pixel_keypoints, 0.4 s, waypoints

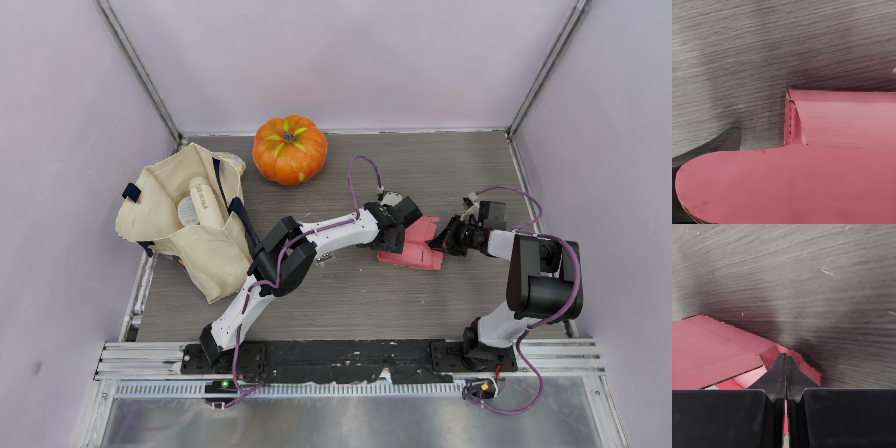R 278 58 1048, -46 -8 88, 79 41 45, 0. L 122 60 1050, 7 5 100, 99 15 -8, 70. Camera 962, -2 -50 -87

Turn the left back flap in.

R621561492592532494598536493 L544535509557538509524529508
